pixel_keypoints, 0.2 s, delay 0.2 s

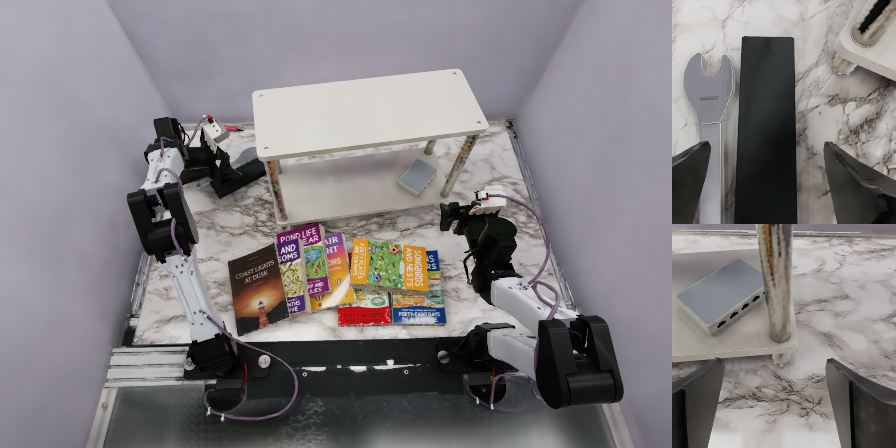R 317 -47 943, -9 -81 58, 100 -8 5, 78. L -303 -175 1075, 73 -20 66, 58 70 -42, 82. Camera 945, 0 -49 -87

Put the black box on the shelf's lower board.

R638531500605475500641470500 L369428551413436550399407545
